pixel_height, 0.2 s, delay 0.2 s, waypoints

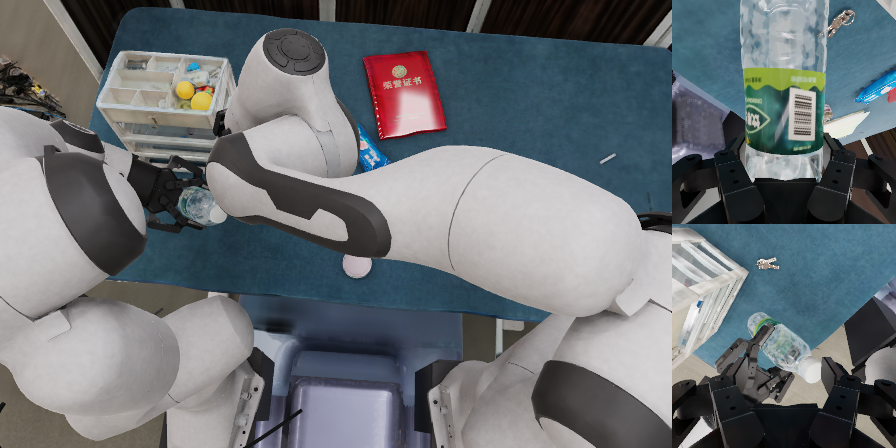R -164 779 370, -37 93 1, 48 20 -85, 62. L -243 922 366, 77 63 -11, 35 -28 90, 58. Camera 1077, 0 94 34, 100 0 0

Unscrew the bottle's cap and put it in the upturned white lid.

R229172295500500501495 L204204155494492497461
